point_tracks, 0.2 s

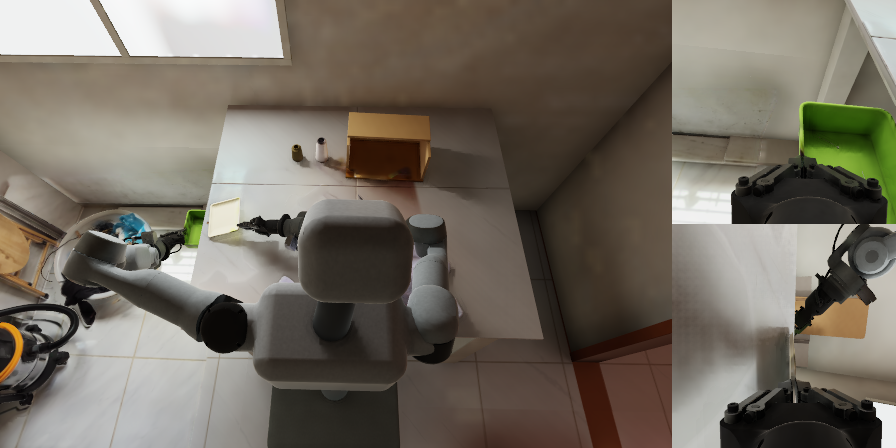R -341 6 1359, -92 -2 38, -34 -42 -84, 6. L -577 22 1482, 11 -34 93, 99 -4 -13, 2. Camera 1244, 0 -47 -88
0: (268.5, 226.6, 1.313)
1: (241.2, 227.1, 1.370)
2: (237.2, 224.1, 1.348)
10: (169.8, 241.7, 1.370)
11: (188.5, 229.6, 1.481)
12: (183.1, 229.8, 1.484)

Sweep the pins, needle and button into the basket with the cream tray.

0: (263.9, 228.3, 1.313)
1: (236.4, 228.6, 1.367)
2: (233.3, 226.3, 1.351)
10: (169.8, 241.7, 1.370)
11: (188.3, 229.6, 1.481)
12: (183.4, 229.8, 1.483)
